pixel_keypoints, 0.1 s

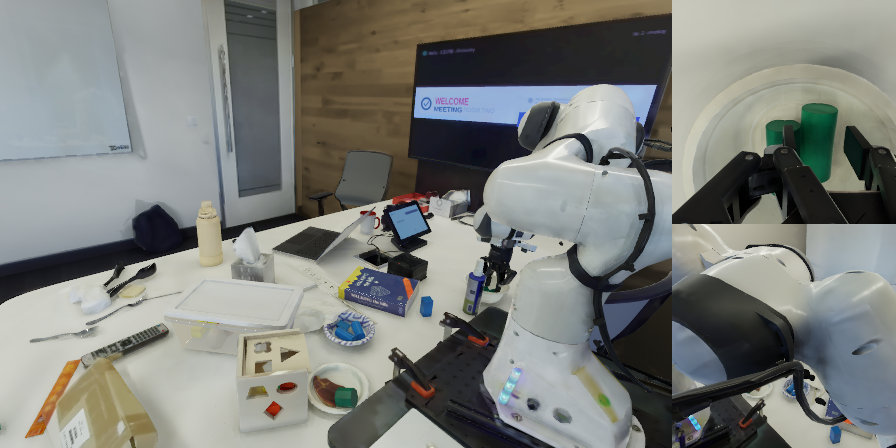R 564 224 1223, -4 94 35, 42 33 -84, 40. Camera 659, 3 -94 -34

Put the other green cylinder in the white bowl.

R663539492649578495665592487
